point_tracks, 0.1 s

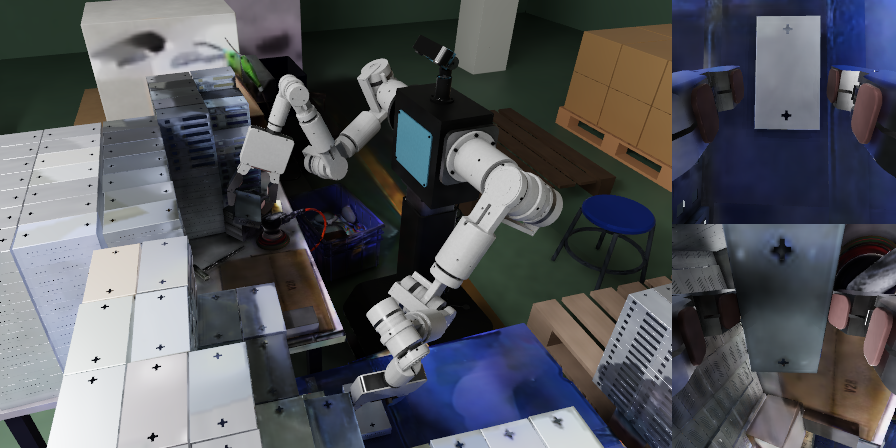R -310 -62 1771, -36 85 38, 92 26 30, 87. L 89 478 1346, -14 50 85, 97 -10 22, 102. Camera 1228, 0 -83 -56
0: (257.8, 175.9, 1.725)
1: (232.6, 202.2, 1.756)
2: (262.2, 210.2, 1.787)
10: (379.1, 393.4, 1.244)
11: (391.0, 399.2, 1.360)
12: (347.4, 407.2, 1.333)

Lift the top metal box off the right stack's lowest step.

0: (257.6, 176.1, 1.723)
1: (234.2, 203.0, 1.754)
2: (260.5, 210.0, 1.783)
10: (379.3, 393.2, 1.247)
11: (391.2, 398.9, 1.363)
12: (347.9, 406.9, 1.337)
